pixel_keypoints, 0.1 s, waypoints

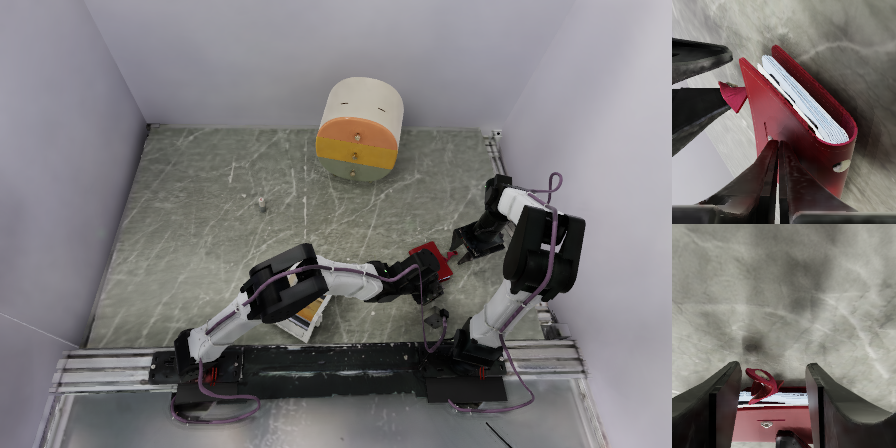R 334 82 1037, -6 52 85, 37 80 -47, 41. L 253 116 1001, 72 8 69, -60 58 56, 0. Camera 938, 4 -51 -86

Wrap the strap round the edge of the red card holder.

R636515505614531507626563503 L569566499591571503600563499
